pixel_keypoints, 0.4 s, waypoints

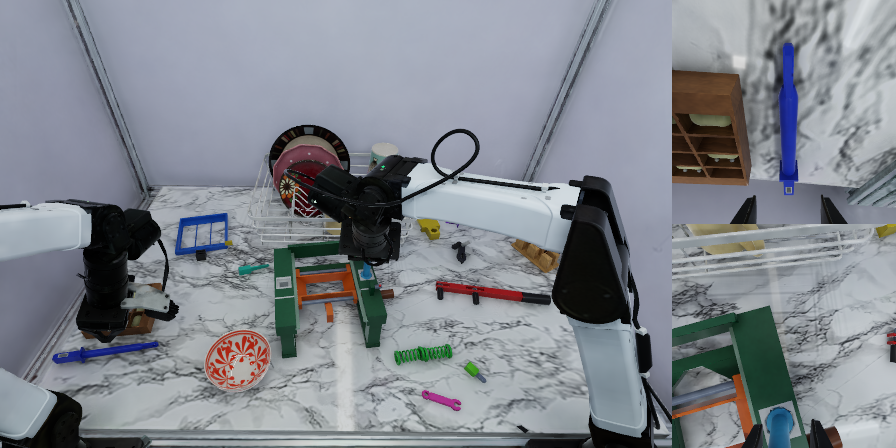R 63 53 702, 7 34 94, 99 9 -10, 26. L -409 187 658, -33 76 56, 22 64 -74, 38. Camera 652, 2 -77 -64

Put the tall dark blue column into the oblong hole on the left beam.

R535510495520538496547542496 L275611535271696530280652533
